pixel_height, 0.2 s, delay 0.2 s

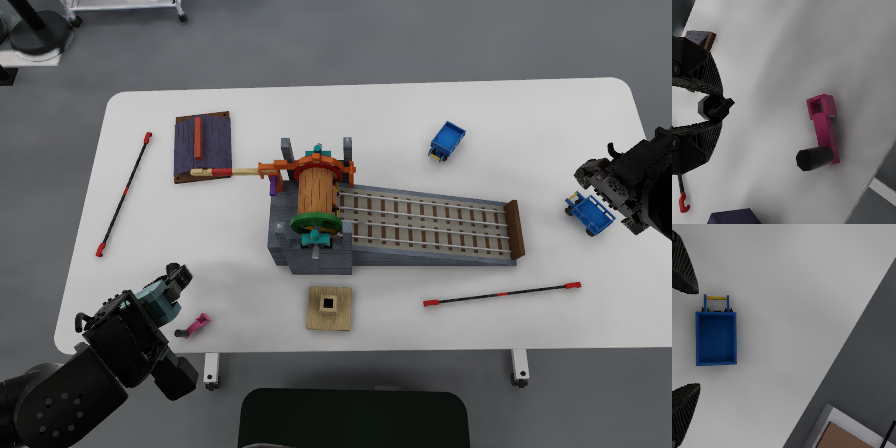R 454 768 354, 28 94 20, 58 0 -82, 79. L -324 797 241, -9 77 63, -89 23 -40, 24. Camera 860, -3 92 39, 100 4 0

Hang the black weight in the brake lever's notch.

R603205092500500500501 L174263072492479475476
